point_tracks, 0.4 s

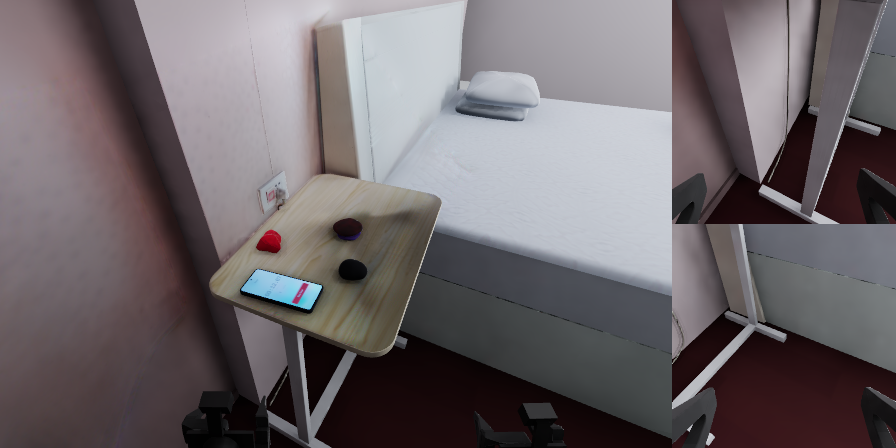R 303 355 605, -2 -22 98, 100 -1 1, 89. L -177 326 602, 1 -28 96, 100 0 -1, 89. Base. Camera 520, 0 -81 -58
0: (543.5, 483.1, 0.488)
1: (472.6, 419.1, 0.605)
2: (531.9, 418.1, 0.606)
10: (214.5, 469.5, 0.486)
11: (268.4, 404.2, 0.601)
12: (208.2, 403.7, 0.602)
base: (0.000, 0.000, 0.000)

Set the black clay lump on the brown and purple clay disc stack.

0: (543.5, 483.1, 0.488)
1: (472.7, 419.1, 0.605)
2: (531.9, 418.1, 0.606)
base: (0.014, 0.000, 0.016)
